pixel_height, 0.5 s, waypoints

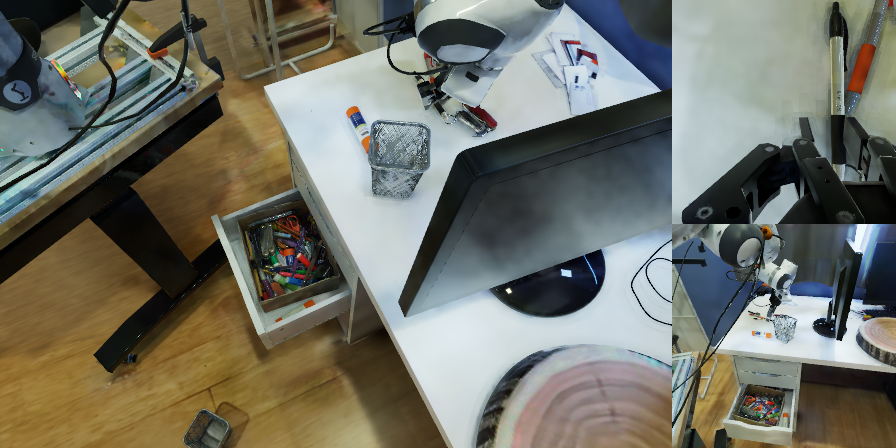R 198 642 612, -16 93 33, 93 3 38, 30. Camera 666, 0 89 46, 100 0 0

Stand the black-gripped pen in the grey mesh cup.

R439104014498498497470
